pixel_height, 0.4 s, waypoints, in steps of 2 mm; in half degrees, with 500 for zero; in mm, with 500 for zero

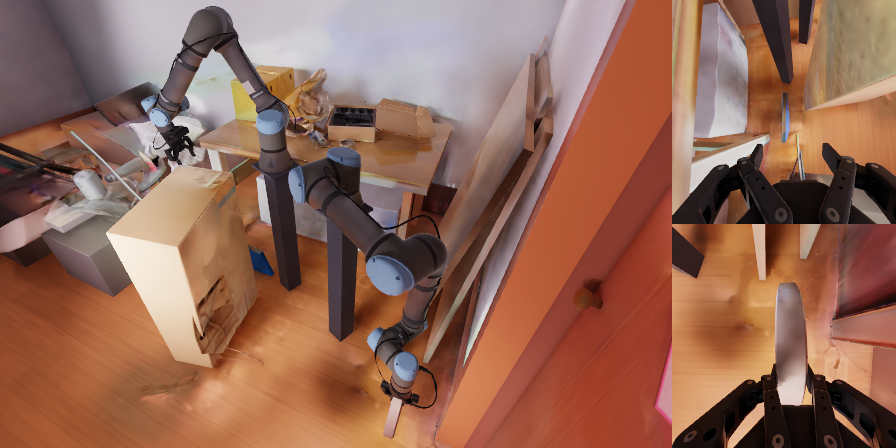R 232 1300 587, 5 99 11, 91 0 -42, 41. L -735 793 1512, 30 95 -1, -41 13 -90, 88. Camera 1541, 0 62 79, 100 0 0

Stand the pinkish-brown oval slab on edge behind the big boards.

R397405085504500498459 L198183300486502482500
